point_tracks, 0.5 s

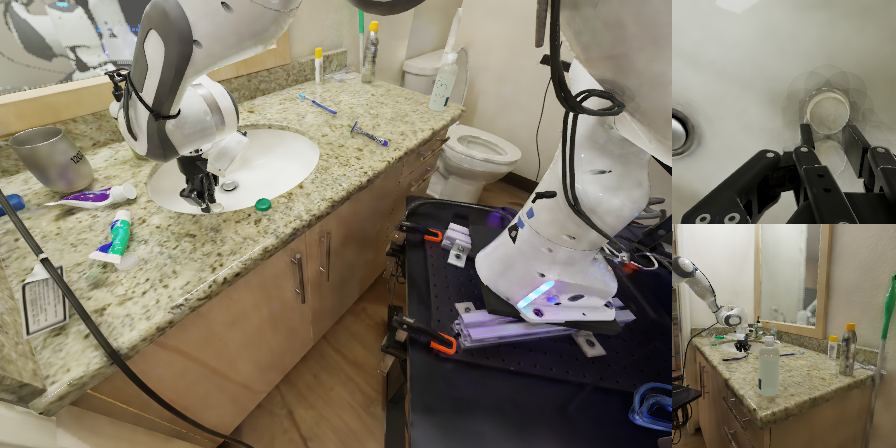R -327 -50 691, -11 69 71, -16 70 -70, 29. Camera 369, 4 -70 -71
0: (196.7, 165.0, 0.605)
1: (213.3, 198.6, 0.708)
2: (203.9, 211.0, 0.674)

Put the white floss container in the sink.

0: (196.8, 168.2, 0.614)
1: (209.5, 203.9, 0.708)
2: (205.7, 208.9, 0.694)
